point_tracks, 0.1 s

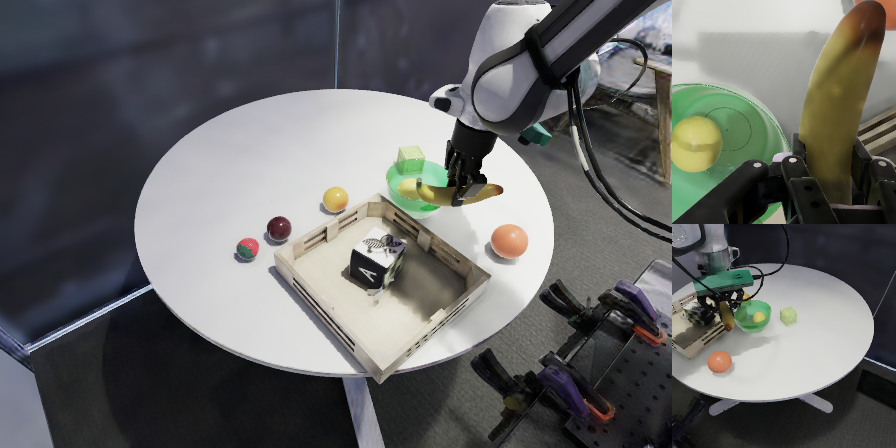R 237 -57 757, -4 72 69, 13 69 -71, 35. Camera 612, 1 -70 -71
0: (471.6, 143.2, 0.674)
1: (449.7, 186.7, 0.777)
2: (459.2, 204.3, 0.738)

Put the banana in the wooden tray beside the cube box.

0: (468.1, 164.5, 0.601)
1: (447.4, 214.8, 0.693)
2: (453.6, 222.1, 0.680)
